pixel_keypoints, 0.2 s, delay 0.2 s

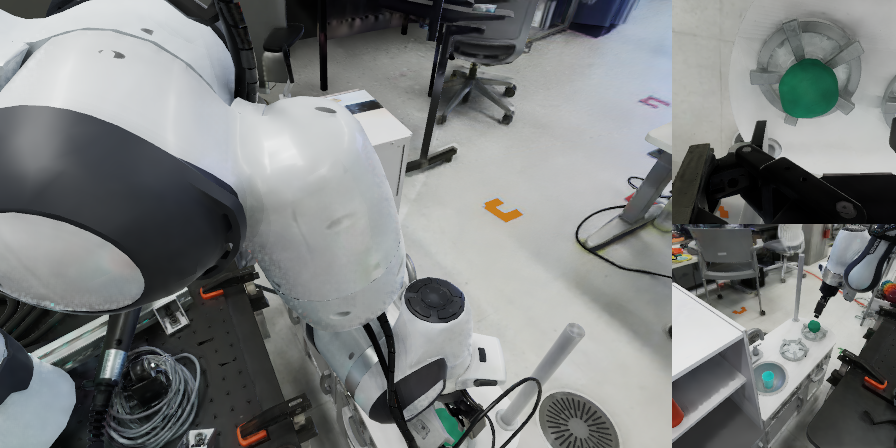R 188 320 699, 21 68 70, -60 -47 64, 88. Camera 865, 0 -72 -70

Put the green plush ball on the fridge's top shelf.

R608751563632826556586755555
